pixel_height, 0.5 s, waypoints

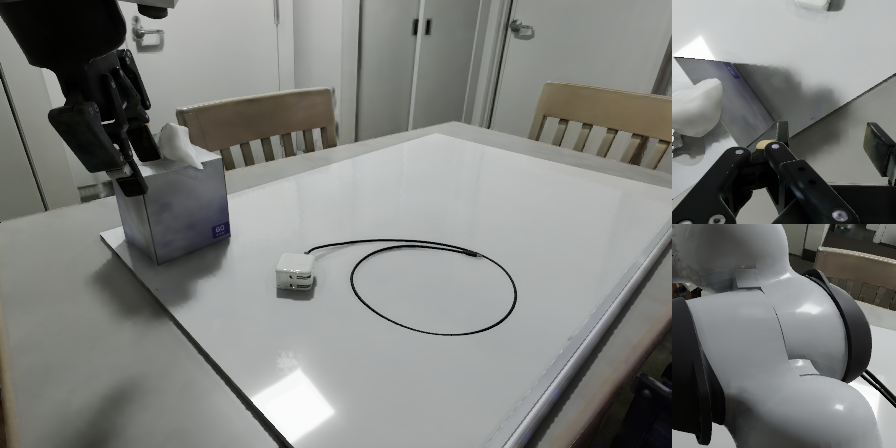R -190 146 391, 14 96 24, 13 22 -97, 59. Camera 318, 1 46 89, 100 -2 0

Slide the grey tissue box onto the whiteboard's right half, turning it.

R099147175520440504501
